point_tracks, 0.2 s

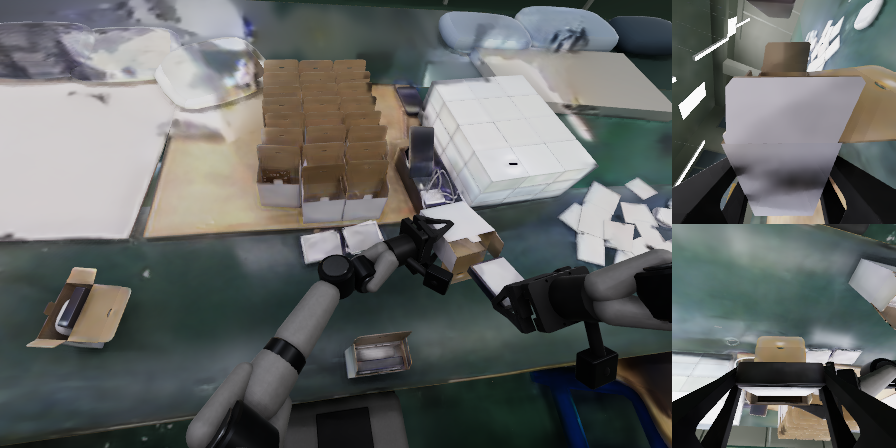R 294 121 475, -16 25 95, -95 22 -22, 70. L 223 21 598, 91 -28 31, 2 76 65, 51. Camera 694, 10 -49 -87
0: (589.8, 298.0, 0.360)
1: (538.6, 291.2, 0.484)
2: (493.6, 306.3, 0.465)
10: (395.0, 252.5, 0.561)
11: (440.9, 246.5, 0.621)
12: (448.6, 220.7, 0.575)

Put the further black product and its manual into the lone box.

0: (570.3, 273.8, 0.383)
1: (524.9, 277.4, 0.505)
2: (485.9, 288.7, 0.487)
10: (395.1, 252.5, 0.561)
11: (441.1, 246.0, 0.620)
12: (448.4, 221.3, 0.576)
